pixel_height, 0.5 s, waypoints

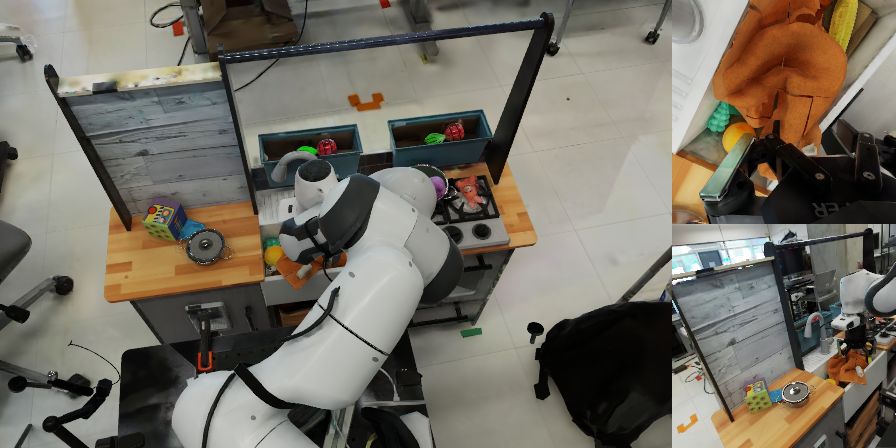R -48 1249 705, 0 100 -1, 68 0 -74, 71. Camera 1271, 0 84 54, 100 0 0

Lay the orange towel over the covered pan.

R317256009500500500476
